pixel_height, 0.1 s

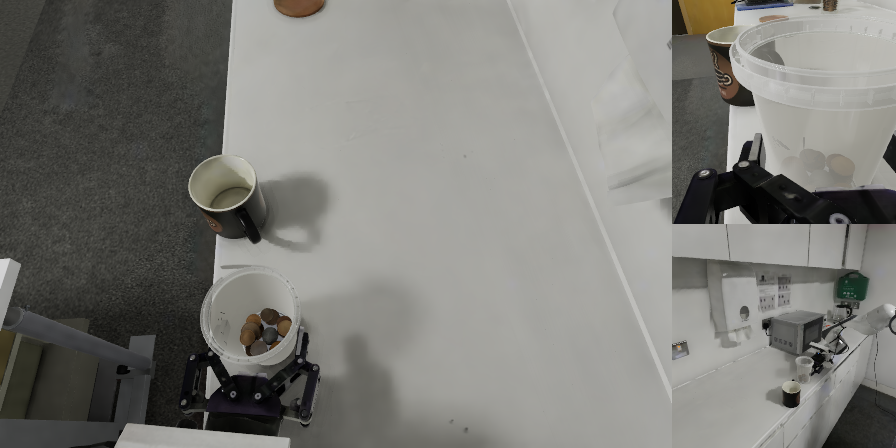R -89 491 111, 8 26 96, 100 2 -9, 88. Camera 546, 0 89 45, 100 0 0

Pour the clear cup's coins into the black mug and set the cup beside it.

R264323044496502498500
